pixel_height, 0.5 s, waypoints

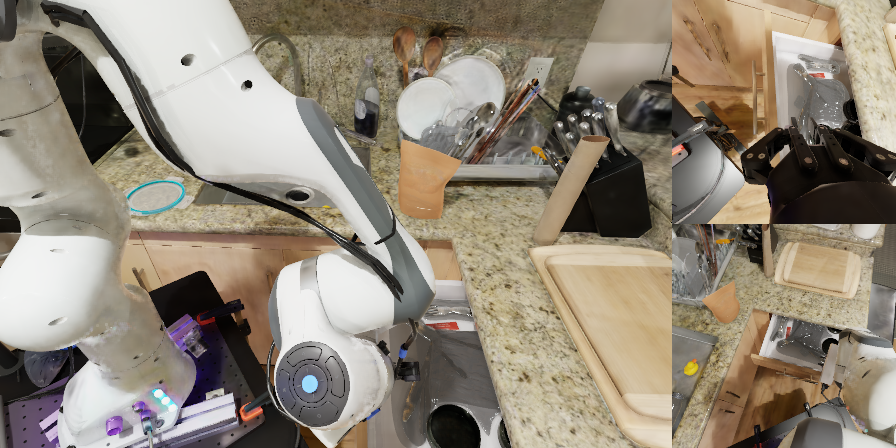R 85 589 317, 31 82 48, 95 -28 -13, 26. Camera 764, 0 64 77, 100 0 0

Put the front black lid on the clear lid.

R432409126499508532509
